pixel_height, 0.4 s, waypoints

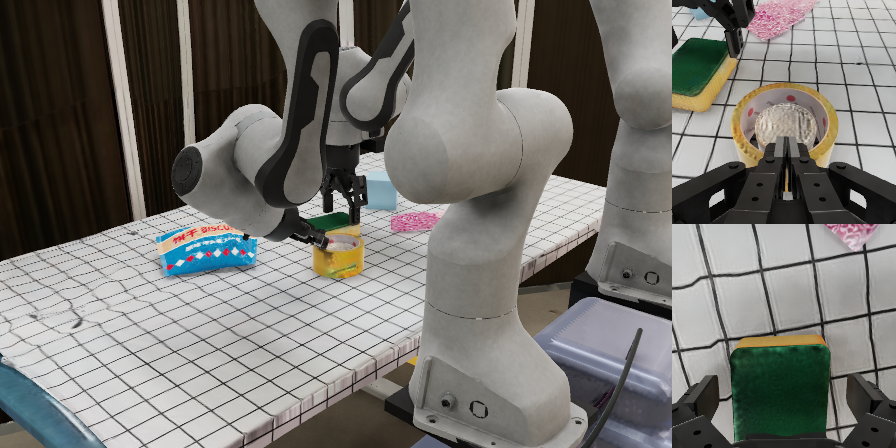R 11 510 1373, 1 100 -1, 57 -1 -82, 85. L -29 479 1166, 55 57 61, 75 0 -66, 2. Camera 549, 0 36 93, 100 0 0

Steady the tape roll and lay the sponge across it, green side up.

R340218034501500500445 L318242067499500500499
